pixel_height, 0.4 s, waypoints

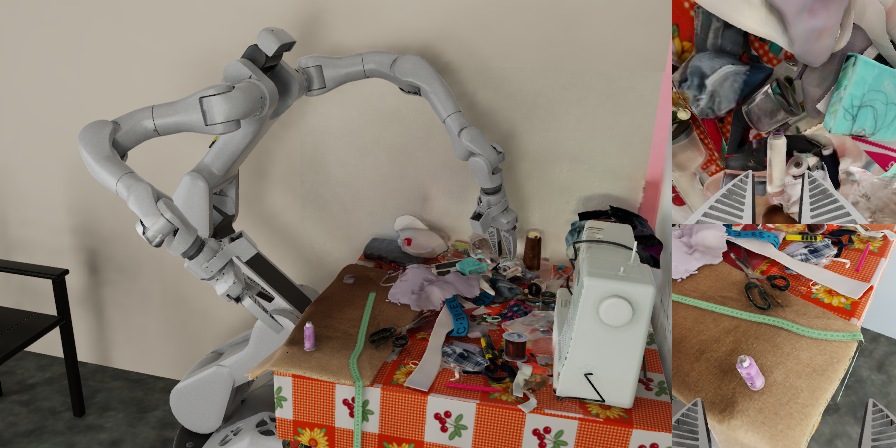R -141 711 1357, 64 74 22, 23 8 -97, 119. L 504 767 1839, 30 92 25, -65 0 76, 36. Base. Camera 865, 0 34 94, 100 0 0

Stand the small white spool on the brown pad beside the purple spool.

R274313154 L508267052502502498501 B500500500
